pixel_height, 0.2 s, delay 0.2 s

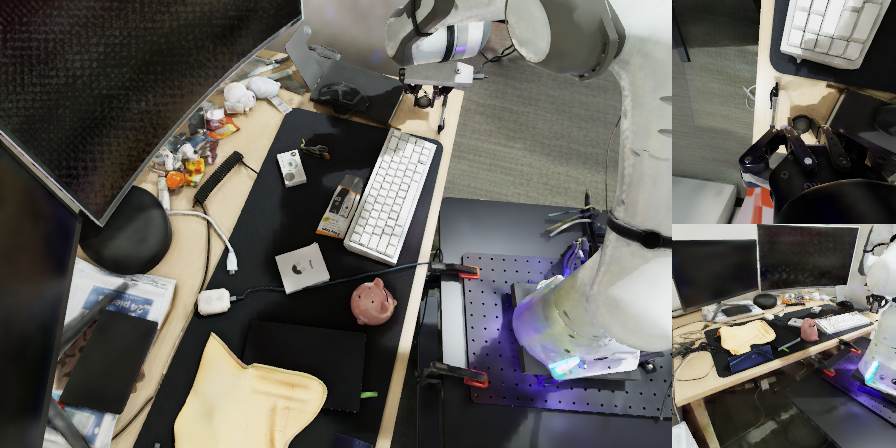R 216 798 748, 3 100 -1, -99 3 12, 38. Camera 839, 0 89 46, 100 0 0

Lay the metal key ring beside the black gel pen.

R421105021501498504463
